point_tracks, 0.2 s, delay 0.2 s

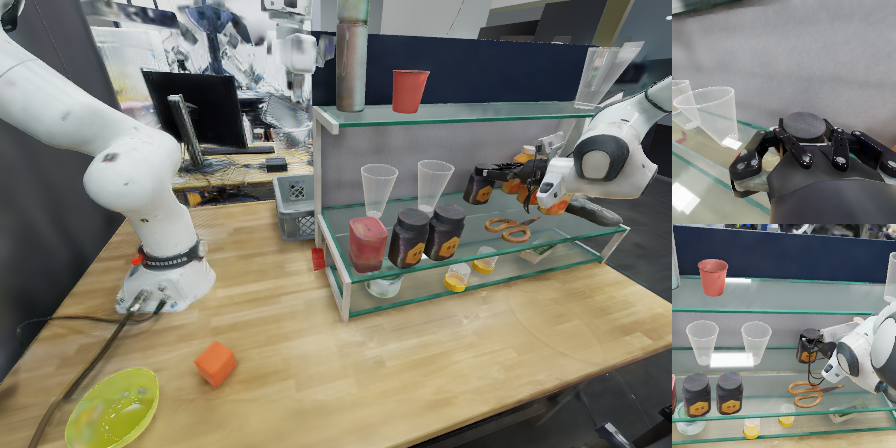R 465 -172 820, -59 -24 77, 80 -31 52, 68. Camera 537, 3 -84 -55
0: (528.1, 172.7, 0.727)
1: (476.7, 172.3, 0.797)
2: (490.8, 166.7, 0.842)

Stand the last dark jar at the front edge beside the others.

0: (551.7, 171.0, 0.657)
1: (496.3, 169.6, 0.736)
2: (503.7, 166.2, 0.761)
